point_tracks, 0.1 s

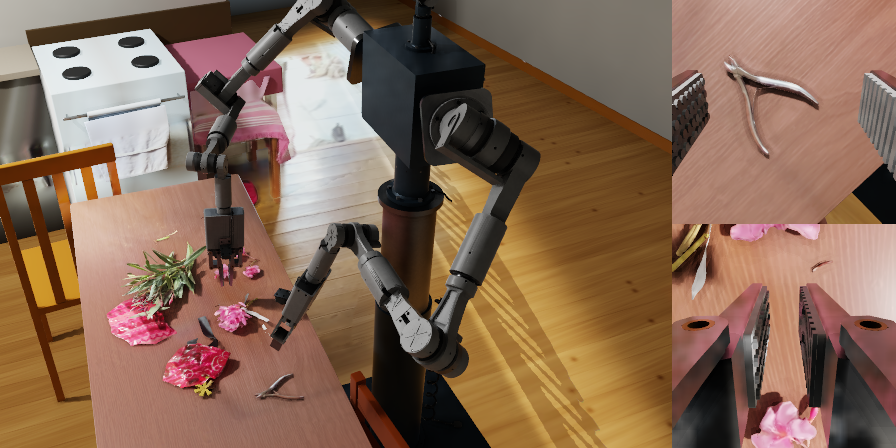R -284 142 1900, -4 87 48, -98 6 -19, 13. L -114 241 1601, -35 68 65, 40 -52 76, 65. Base. Camera 1261, 0 -83 -56
0: (224.8, 238.6, 1.842)
1: (232.6, 278.4, 1.903)
2: (219.6, 279.3, 1.897)
10: (301.4, 300.9, 1.523)
11: (292.4, 322.6, 1.633)
12: (274.7, 347.2, 1.569)
base: (0.000, 0.000, 0.000)

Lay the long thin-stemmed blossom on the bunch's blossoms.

0: (228.0, 235.4, 1.852)
1: (233.9, 276.6, 1.908)
2: (218.5, 275.8, 1.904)
10: (301.4, 300.9, 1.523)
11: (292.6, 322.3, 1.634)
12: (274.6, 347.3, 1.568)
